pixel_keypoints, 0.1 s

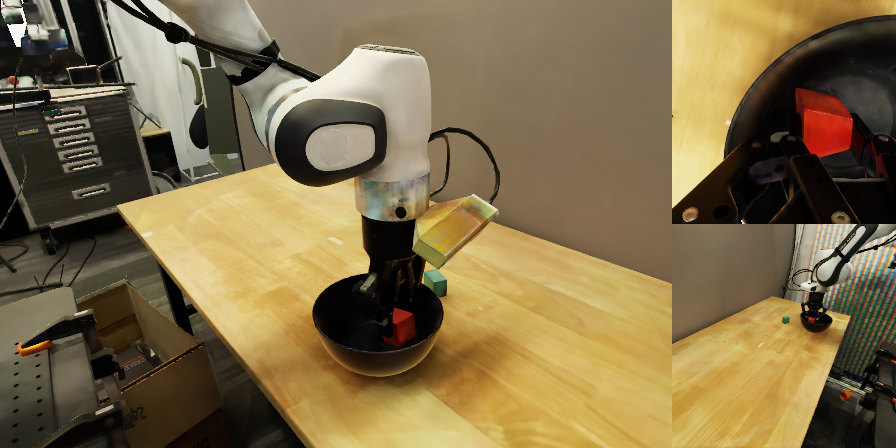R 79 132 581, 7 90 43, -64 37 -67, 32. Camera 409, -6 -90 -43

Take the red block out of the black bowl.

R554479458560598443550608481
